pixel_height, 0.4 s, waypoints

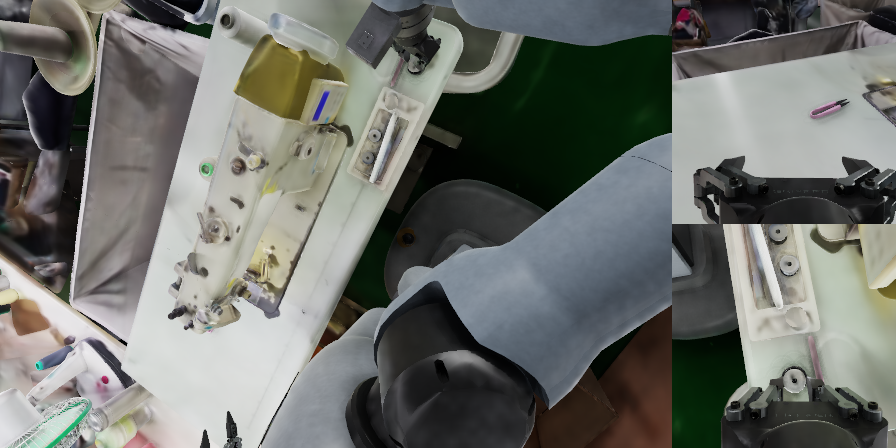R -125 708 155, -10 98 -14, -82 -1 57, 25. L -560 632 -645, -56 60 57, 72 0 70, 103. Camera 743, -36 91 -19, 93 36 0

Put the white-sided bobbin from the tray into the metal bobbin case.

R413065030500500500494
